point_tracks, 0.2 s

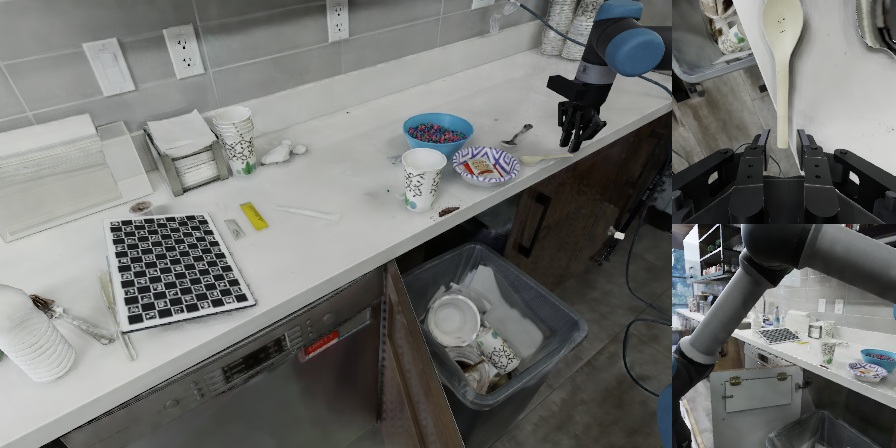R 573 -200 954, 5 77 64, -22 -62 76, 25. Camera 524, -5 -77 -64
0: (588.3, 94.4, 0.877)
1: (576.6, 146.7, 0.937)
2: (564.3, 138.3, 0.970)

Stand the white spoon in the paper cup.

0: (586.1, 100.3, 0.885)
1: (574.4, 151.9, 0.945)
2: (562.3, 143.4, 0.978)
